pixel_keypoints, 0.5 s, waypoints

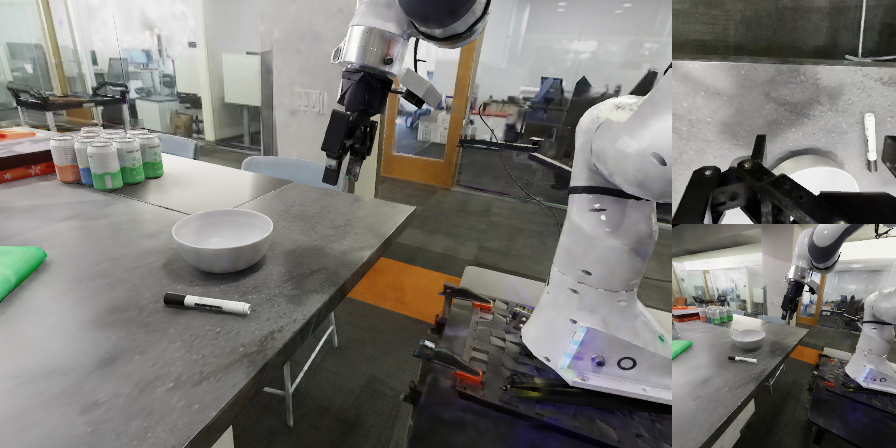R 7 -64 609, -24 93 26, -37 16 -91, 88. Camera 355, 5 -92 -40

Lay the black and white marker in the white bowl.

R498334464492447463470460484
